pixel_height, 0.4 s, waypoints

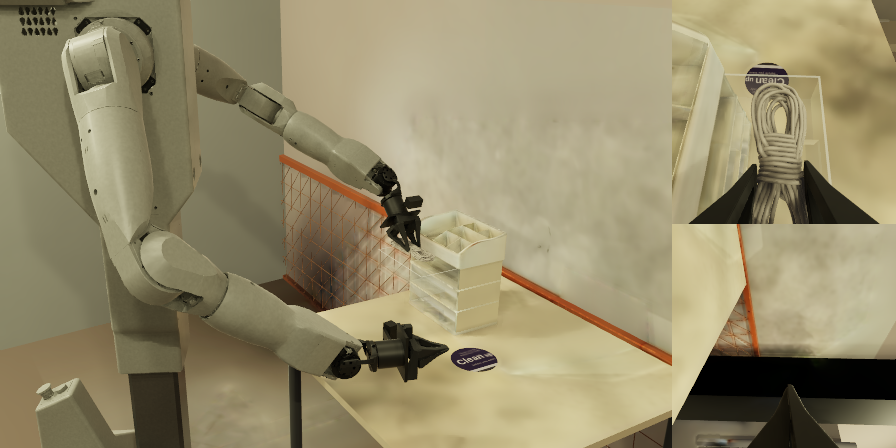R 221 743 1284, 98 0 19, -1 -100 0, 0. L 207 711 1771, 34 67 -66, -88 -2 -48, 34. Base. Camera 943, 0 34 94, 100 0 0

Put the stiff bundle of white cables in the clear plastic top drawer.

R442348200500500500500 L414247232500501499466 B500500500
